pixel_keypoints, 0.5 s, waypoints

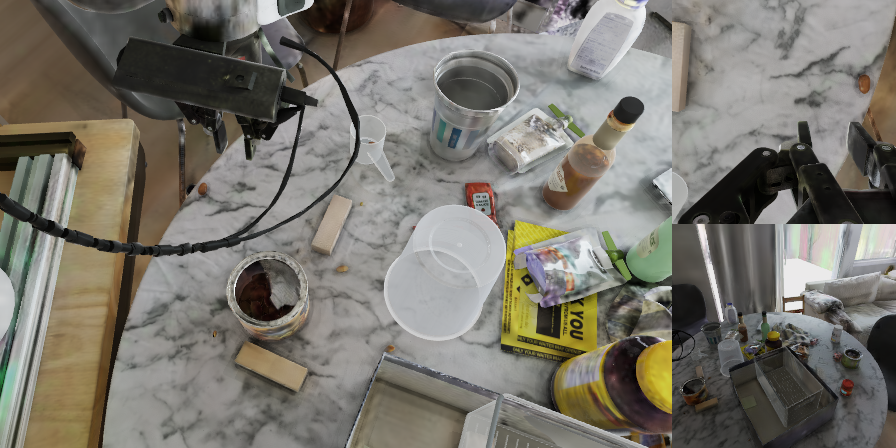R -120 -95 584, -7 58 82, -97 -22 7, 29. Camera 549, 0 -45 -90

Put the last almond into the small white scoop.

R334285506378413502341409498
